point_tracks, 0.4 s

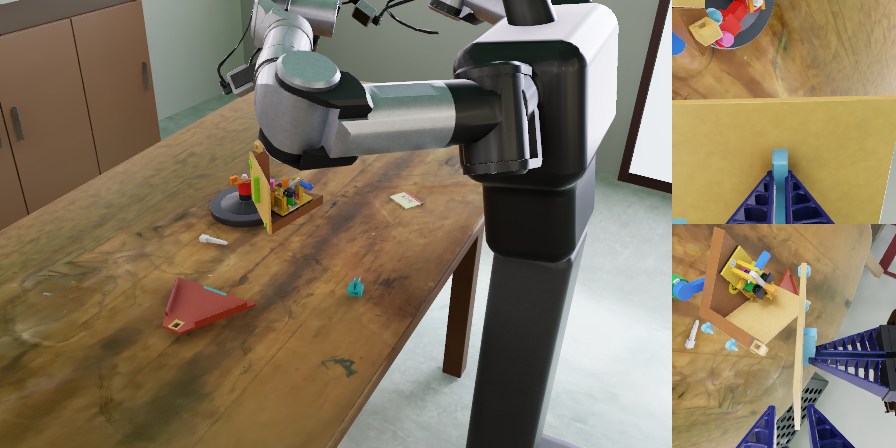R -47 -346 1395, -17 95 -26, 20 -22 -95, 19. L -97 -238 1328, -17 33 93, -39 -89 24, 8. Camera 788, 0 -86 -51
0: (323.0, -2.3, 1.426)
1: (310.7, 54.5, 1.413)
2: (314.0, 45.5, 1.376)
10: (291.9, 63.9, 1.216)
11: (282.0, 92.1, 1.331)
12: (287.4, 104.4, 1.324)

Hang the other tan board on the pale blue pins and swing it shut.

0: (323.2, -2.0, 1.426)
1: (311.0, 54.7, 1.412)
2: (314.2, 45.9, 1.376)
10: (289.5, 50.2, 1.227)
11: (279.3, 77.3, 1.342)
12: (284.3, 86.0, 1.339)
